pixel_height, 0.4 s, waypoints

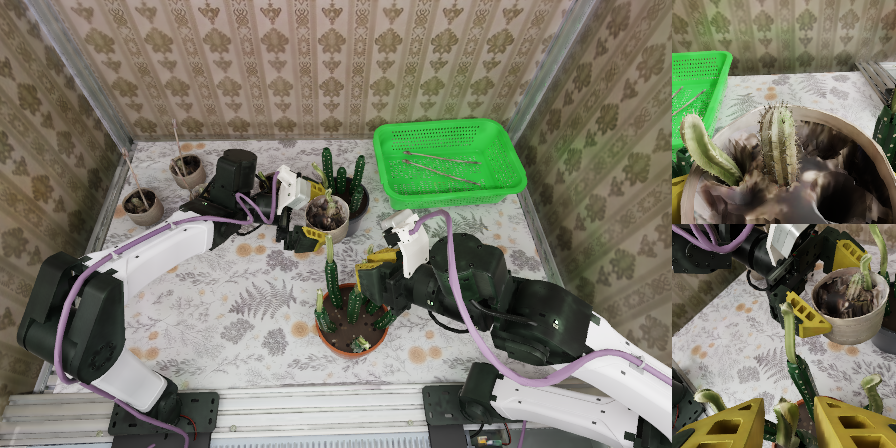R 57 518 254, -70 48 53, 69 26 67, 24. L -12 606 400, 97 24 2, 1 1 -100, 83. Camera 840, 1 84 54, 100 -2 0

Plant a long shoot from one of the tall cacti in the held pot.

R366269314499498498482 L325217234500499500489
